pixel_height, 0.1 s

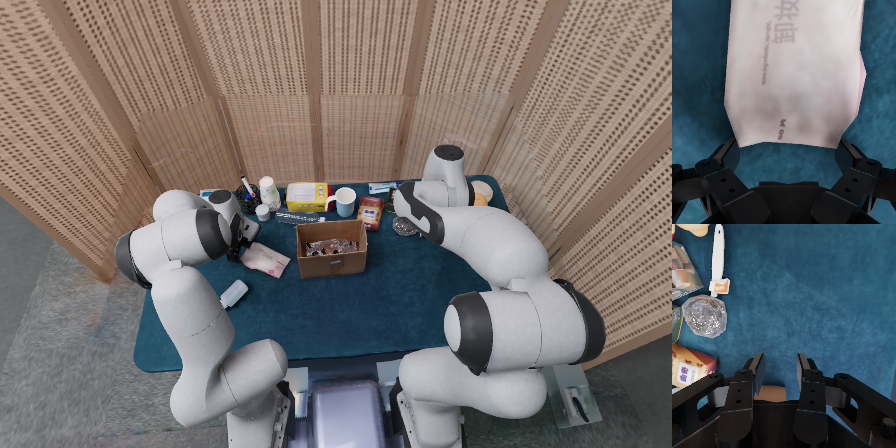R 259 958 629, 0 100 0, 9 0 -100, 30. L -358 1208 698, 0 100 0, -35 0 -94, 85. Camera 1224, -1 83 56, 100 1 0

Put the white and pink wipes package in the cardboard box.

R424228266500500500499 L245251016500500500501
